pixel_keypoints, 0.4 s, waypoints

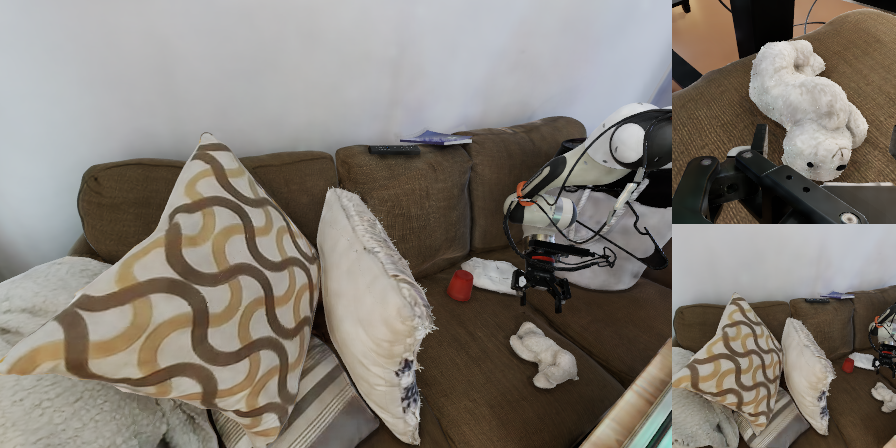R 578 242 897, -24 87 -42, -97 -18 18, 88. Camera 791, 6 -82 -56

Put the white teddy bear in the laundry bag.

R693599517717666517674652517
